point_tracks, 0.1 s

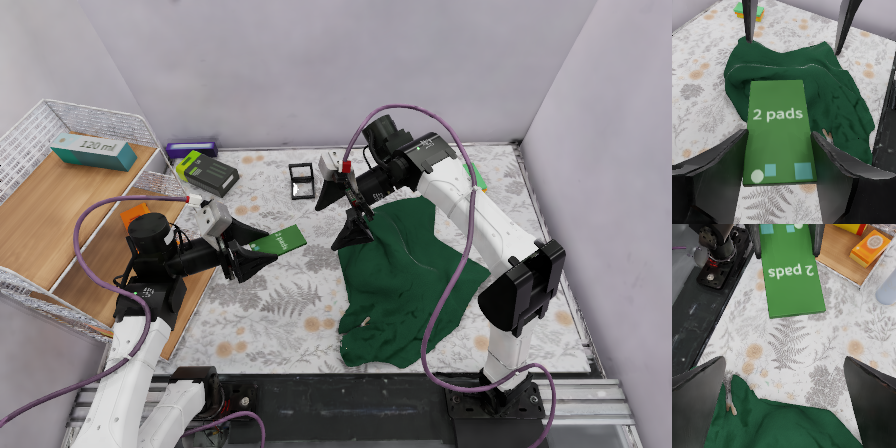R -17 1 720, -86 49 16, -34 -78 53, 92. L -131 40 708, 90 -31 31, 43 70 -56, 52. Camera 903, -3 -55 -84
0: (382.1, 193.2, 0.701)
1: (337.3, 248.0, 0.690)
2: (318.2, 202.9, 0.750)
10: (202.4, 266.8, 0.671)
11: (273.0, 259.4, 0.688)
12: (260.4, 231.4, 0.728)

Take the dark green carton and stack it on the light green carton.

0: (369.8, 196.2, 0.701)
1: (325.2, 251.3, 0.691)
2: (306.9, 206.1, 0.751)
10: (207.7, 263.4, 0.671)
11: (274.9, 249.7, 0.692)
12: (269.9, 236.3, 0.708)
